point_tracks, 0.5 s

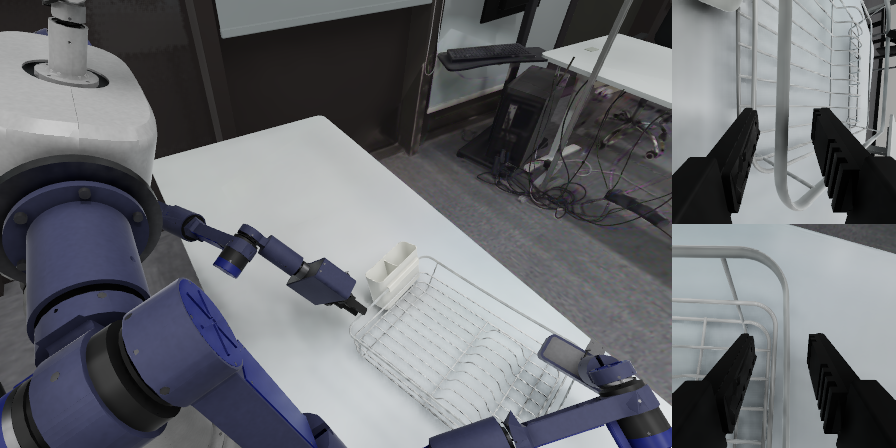R 467 281 772, 37 31 88, 76 44 -48, 26. L 46 187 877, 76 59 27, 49 -25 -84, 25. Camera 822, 0 -74 -67
0: (589.4, 370.9, 0.667)
1: (565.7, 362.8, 0.783)
2: (590.7, 377.4, 0.761)
10: (314.6, 279.3, 0.844)
11: (362.8, 308.8, 0.858)
12: (351.7, 310.3, 0.896)

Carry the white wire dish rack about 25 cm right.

0: (598.9, 368.2, 0.607)
1: (568.0, 357.6, 0.727)
2: (604.3, 378.5, 0.697)
10: (291.2, 259.0, 0.820)
11: (343.2, 289.1, 0.827)
12: (329.2, 292.3, 0.878)
